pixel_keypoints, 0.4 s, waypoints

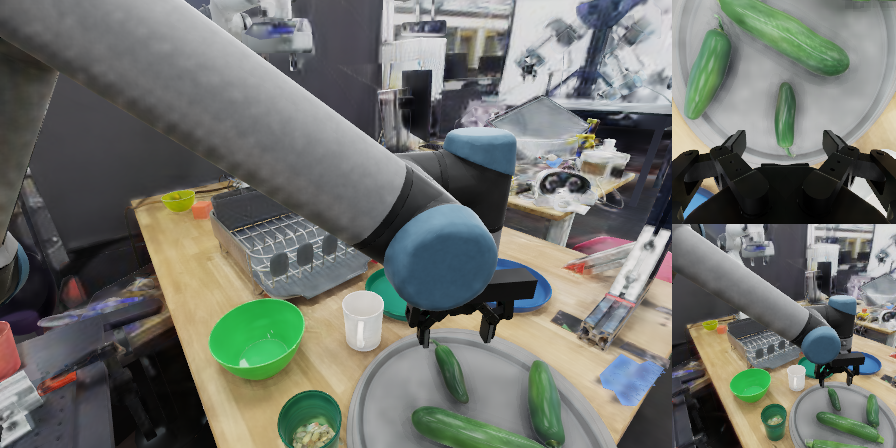R 178 172 481, 6 90 42, -100 7 -2, 85. Camera 448, -5 -90 -42

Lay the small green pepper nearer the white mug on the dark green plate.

R630583509655679504586685510
